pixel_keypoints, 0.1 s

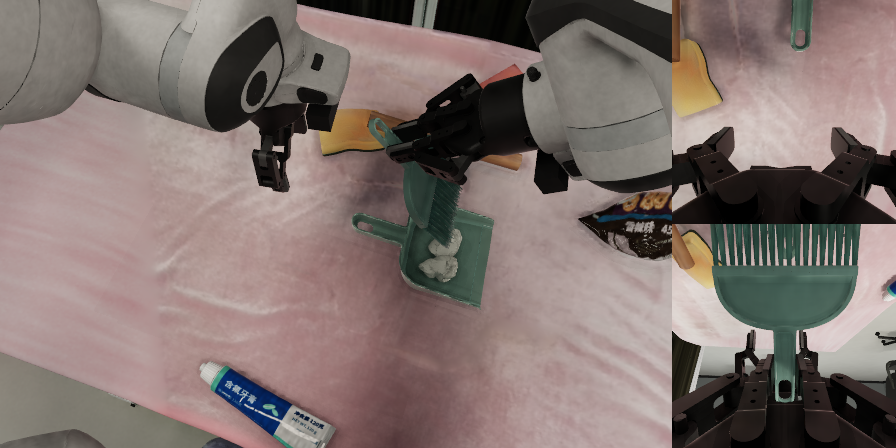R 79 -92 723, -76 12 63, -24 86 -45, 19. L -60 -87 839, 9 47 88, -22 87 -45, 84. Camera 840, 0 -48 -88

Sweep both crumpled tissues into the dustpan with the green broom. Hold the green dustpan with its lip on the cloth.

R556315530499371548495392560 L367283512378429507405329511
